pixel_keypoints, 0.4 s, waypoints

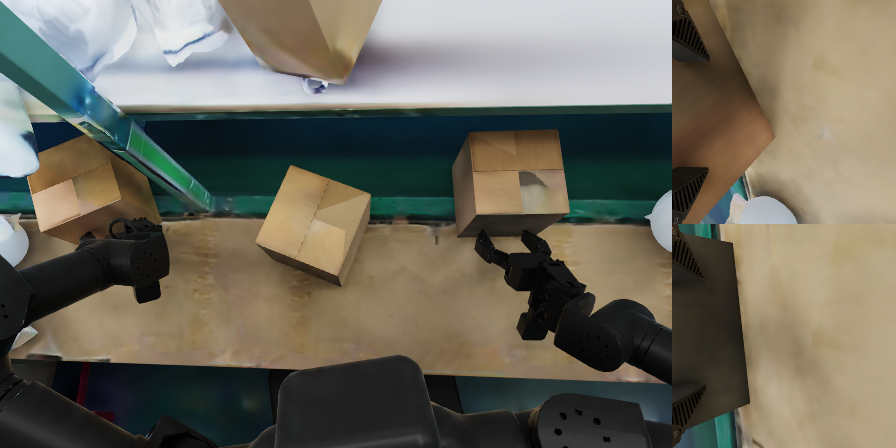R 369 23 992, -4 -48 88, -100 -1 -6, 89. L -515 20 1031, -61 -19 77, -79 17 -59, 91. Camera 1043, -6 -26 -96

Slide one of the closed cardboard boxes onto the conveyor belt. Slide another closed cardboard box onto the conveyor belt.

R685534508688489504638489504 L281506509244490509294482504
